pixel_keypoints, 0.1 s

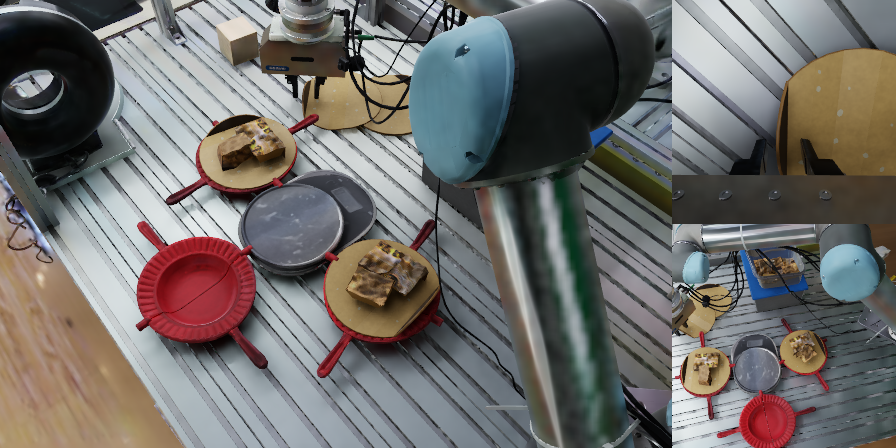R -55 -242 1049, -2 58 81, 100 8 -3, 29. Camera 729, 2 -59 -81

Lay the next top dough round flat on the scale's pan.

R470223502465305501476307502
